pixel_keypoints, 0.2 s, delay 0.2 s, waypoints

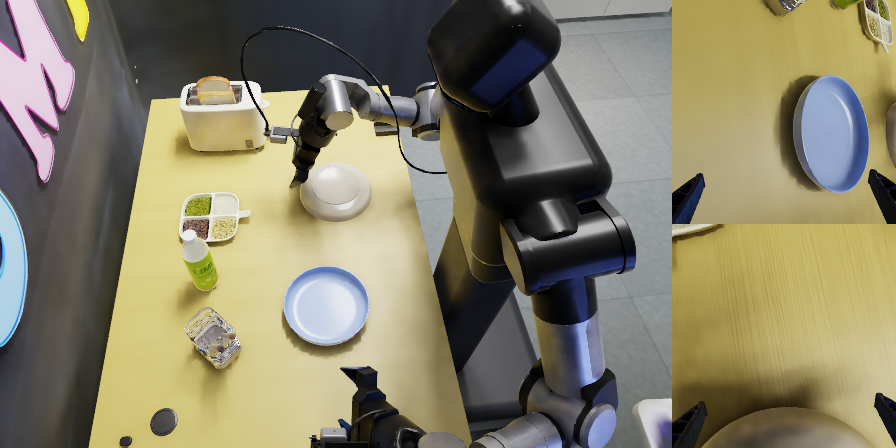R -118 -147 1352, -47 48 74, 5 -82 57, 103. L 12 325 923, -53 -14 84, 4 -99 -14, 103. Camera 1105, 0 -57 -82

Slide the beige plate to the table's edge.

R476382500455447500460397500 L546804501509711501506803501
